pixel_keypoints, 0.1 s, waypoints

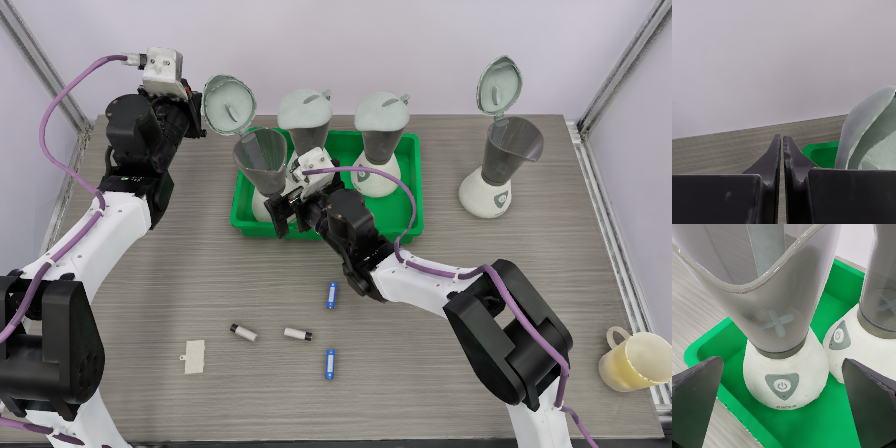R -84 -59 866, -62 -62 48, 78 -53 32, 89. L -239 -220 815, 18 -83 53, 98 15 -10, 0. Camera 850, 1 -50 -86

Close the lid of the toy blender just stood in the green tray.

R500527501435491507486445510 L341374492371296490360293489
